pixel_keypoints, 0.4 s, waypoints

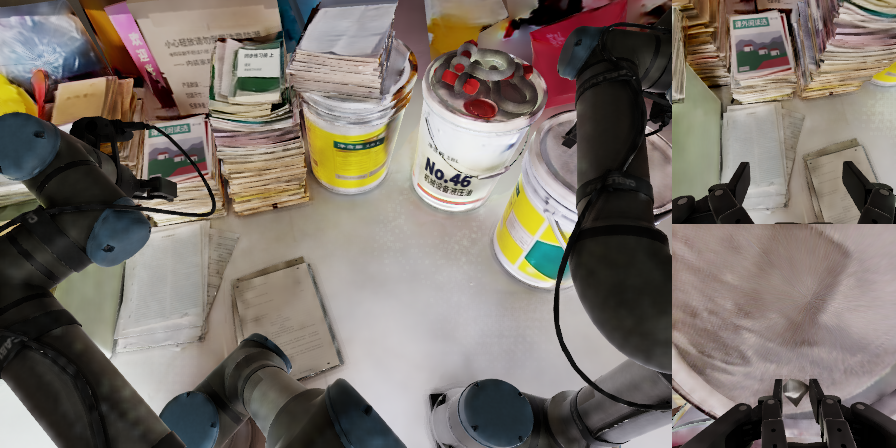R 517 -189 847, -13 48 87, -52 71 -47, 29. L -358 -49 733, -1 11 99, 100 -8 2, 87. Camera 1005, -1 -55 -84

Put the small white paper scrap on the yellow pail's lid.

R777315507737372498736380513 L278442500342459500283465500
